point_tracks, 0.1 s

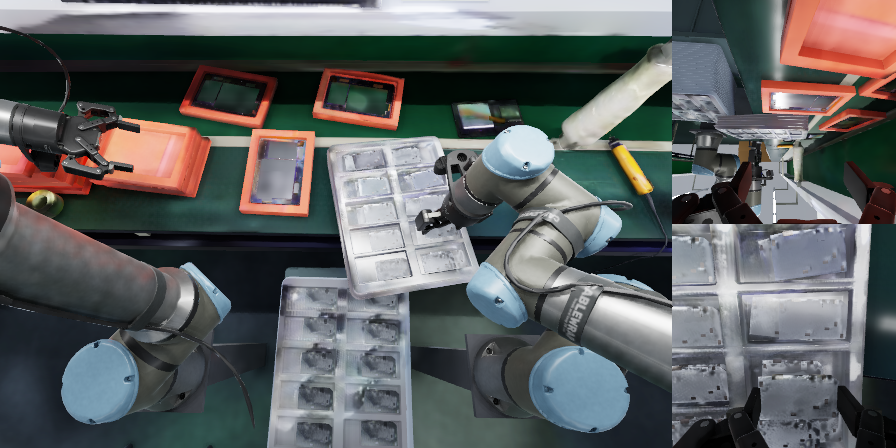R 233 8 715, -4 32 95, 99 -13 8, 74. L -397 -151 640, 87 12 48, -7 -94 34, 88. Camera 751, 0 -34 -94
0: (462.2, 207.7, 0.601)
1: (420.0, 230.4, 0.711)
2: (460.3, 225.0, 0.719)
10: (60.3, 133.5, 0.582)
11: (141.2, 126.2, 0.658)
12: (133.3, 172.4, 0.621)

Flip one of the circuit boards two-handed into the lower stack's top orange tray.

0: (458.7, 205.0, 0.600)
1: (418.7, 227.7, 0.710)
2: (454.3, 223.1, 0.717)
10: (60.0, 133.4, 0.582)
11: (140.9, 126.0, 0.658)
12: (133.0, 172.2, 0.621)
